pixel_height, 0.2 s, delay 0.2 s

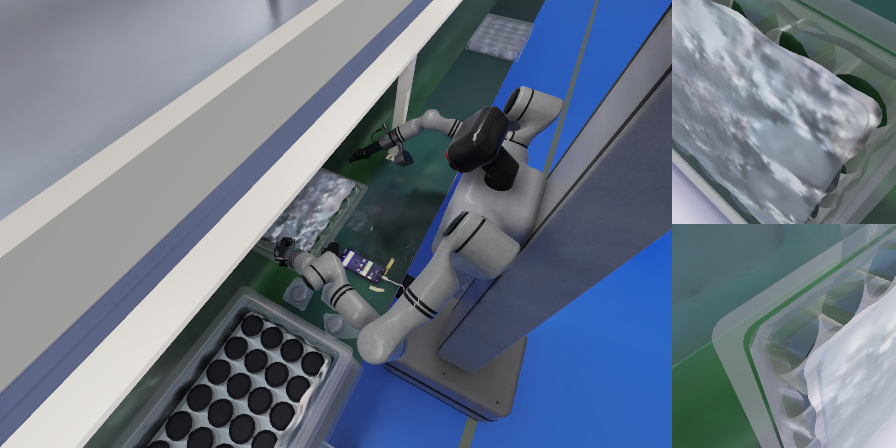R 57 897 954, -81 59 1, -50 -67 -56, 0. L -172 898 561, -42 66 62, -15 62 -77, 0. Camera 1006, 0 81 59, 100 0 0

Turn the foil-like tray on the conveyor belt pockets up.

R346161103516488499500 L278247106496514519500
